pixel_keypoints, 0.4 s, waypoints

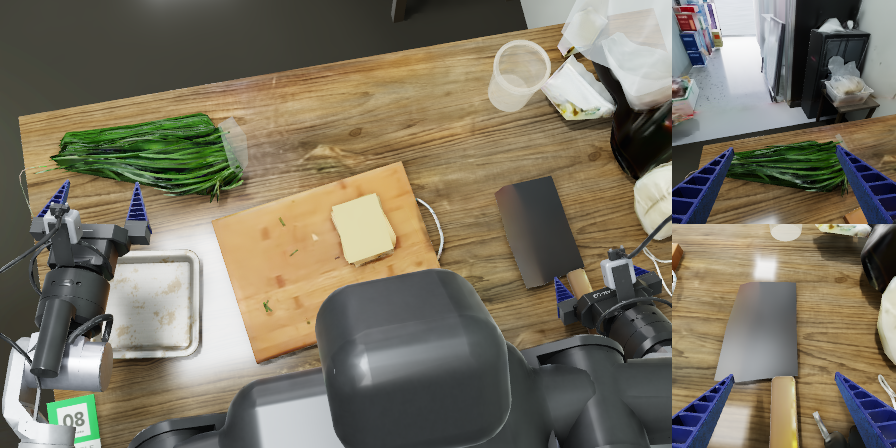R 419 79 1397, -24 -54 81, 95 -31 7, 103. L -348 -55 1242, 6 -88 47, 100 3 -5, 103. Camera 1444, 0 -22 -97

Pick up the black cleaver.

R786639499715590500783556500
